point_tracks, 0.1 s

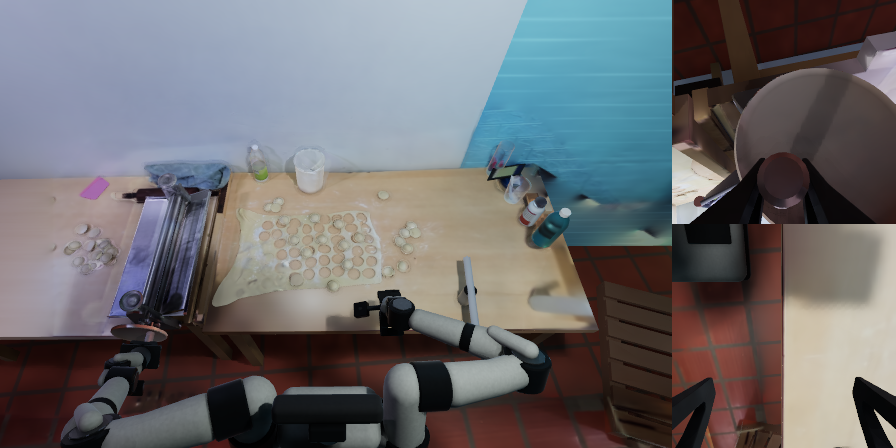R 161 293 1166, 0 51 86, -2 -86 51, 89. L -565 365 1128, -24 -4 97, -96 -13 -25, 23. Camera 1270, 0 -55 -84
0: (392.8, 305.9, 1.063)
1: (389.4, 336.3, 1.138)
2: (386.4, 301.5, 1.194)
10: (136.8, 361.2, 1.012)
11: (139.8, 345.2, 1.123)
12: (155.2, 346.0, 1.133)

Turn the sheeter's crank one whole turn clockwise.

0: (393.1, 305.0, 1.063)
1: (389.7, 335.5, 1.138)
2: (386.7, 300.8, 1.194)
10: (145.1, 362.5, 1.022)
11: (146.4, 346.2, 1.130)
12: (153.6, 346.8, 1.137)
